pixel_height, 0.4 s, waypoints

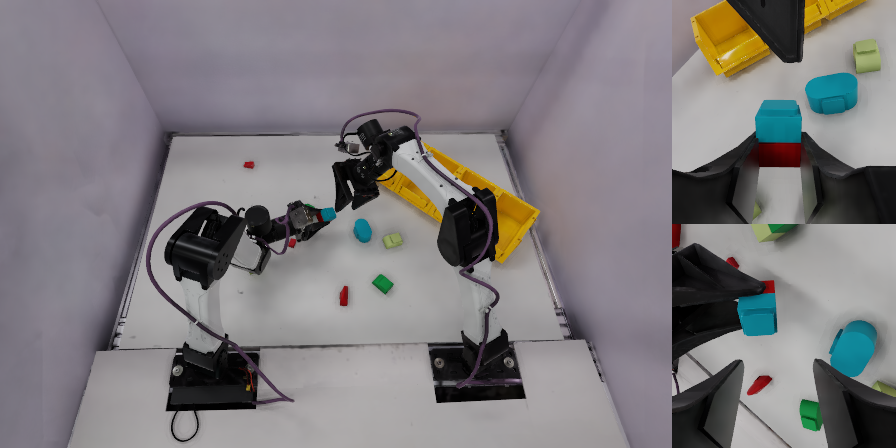R 36 801 540, -57 82 2, 74 50 46, 54. L -25 846 530, 91 3 40, 38 29 -88, 31. Camera 931, 1 86 51, 100 -1 0

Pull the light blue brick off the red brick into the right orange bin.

R341204137500498506499 L323217085500500500469
